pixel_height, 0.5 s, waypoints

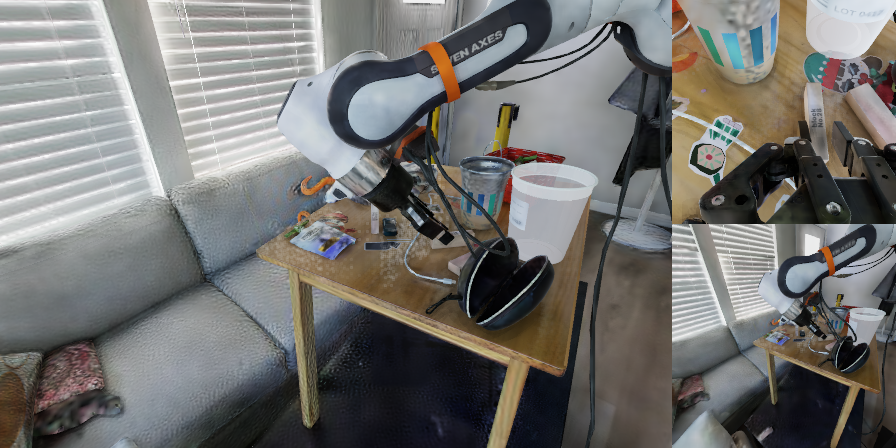R 169 316 534, 71 70 4, 8 -2 -100, 27. Camera 345, -3 47 88, 100 6 0

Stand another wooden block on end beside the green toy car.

R442235025502499501474
